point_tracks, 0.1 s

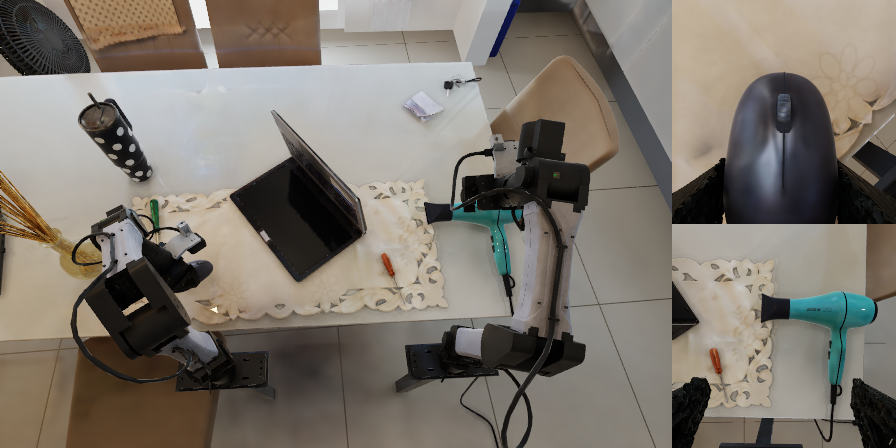R 306 -58 799, -3 1 100, 100 -5 3, 94. L -362 126 956, 28 43 86, 75 46 -48, 66. Camera 996, 1 -45 -89
0: (515.7, 189.9, 0.679)
1: (459.0, 196.9, 0.797)
2: (514.3, 194.1, 0.801)
10: (153.7, 258.3, 0.853)
11: (197.4, 285.4, 0.935)
12: (177.5, 266.9, 0.976)

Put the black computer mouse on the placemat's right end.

10: (190.8, 250.3, 0.844)
11: (221.8, 287.2, 0.920)
12: (203.3, 266.9, 0.960)
